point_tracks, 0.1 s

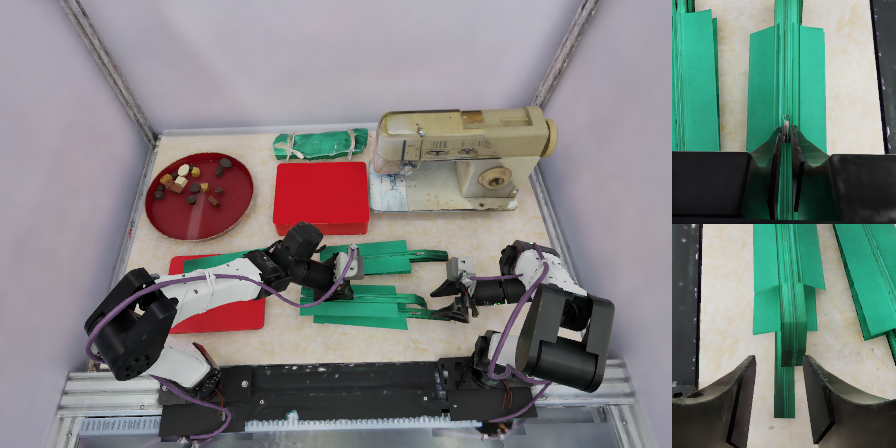R 221 176 900, -91 17 39, 8 -83 55, 41. L 32 155 911, 85 31 43, -3 84 -55, 8. Camera 954, -2 -51 -86
0: (493.2, 298.3, 0.854)
1: (436.8, 316.9, 0.884)
2: (435.2, 291.0, 0.917)
10: (302.8, 279.7, 0.860)
11: (350.0, 299.3, 0.904)
12: (350.2, 287.7, 0.919)

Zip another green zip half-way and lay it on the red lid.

0: (493.6, 296.9, 0.856)
1: (437.3, 315.5, 0.888)
2: (435.8, 288.7, 0.920)
10: (285.1, 279.3, 0.852)
11: (334.3, 297.2, 0.895)
12: (334.7, 288.9, 0.906)
